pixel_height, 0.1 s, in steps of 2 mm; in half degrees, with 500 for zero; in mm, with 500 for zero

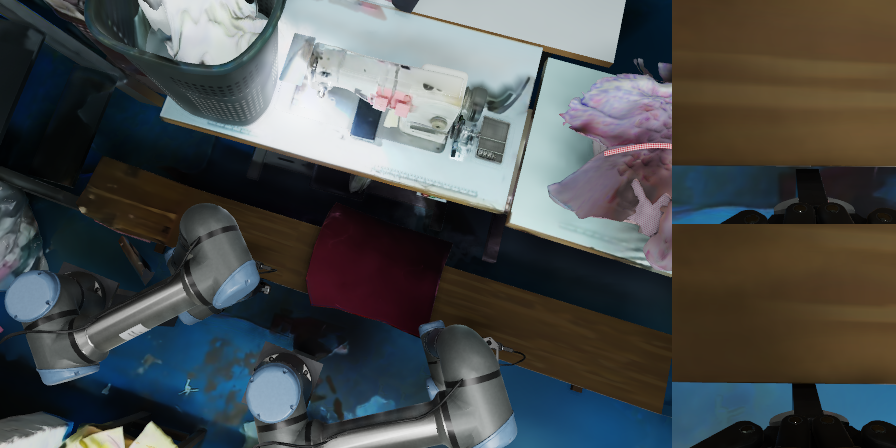R 456 1740 -81, 19 96 19, 95 -14 -28, 0. L -253 1743 156, 19 97 18, 95 -13 -27, 0. Camera 2155, 0 98 20, 100 0 0

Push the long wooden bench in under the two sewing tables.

R478354208501499500500 L261281208501499499500
